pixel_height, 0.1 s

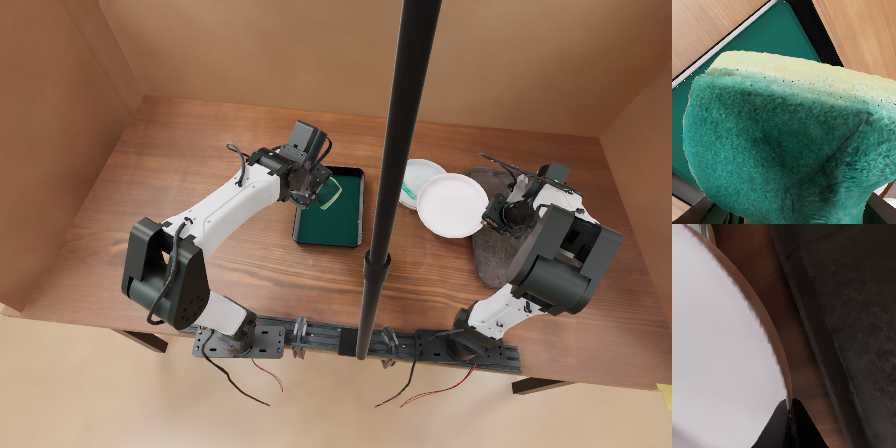R 402 771 478, -21 90 39, 82 37 -44, 2. L -35 673 512, 20 83 52, 58 -53 62, 49. Camera 870, 2 86 52, 100 -2 0

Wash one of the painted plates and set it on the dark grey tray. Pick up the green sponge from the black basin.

R492223092498496506498 L314185197500500500495
